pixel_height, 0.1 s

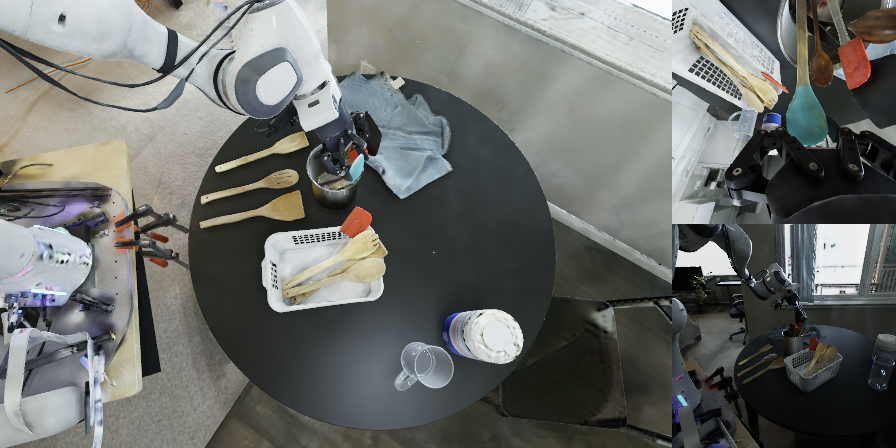R 43 666 332, 41 84 -36, 58 6 81, 59. Camera 938, 0 96 29, 100 0 0

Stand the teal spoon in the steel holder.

R355167272500500500465
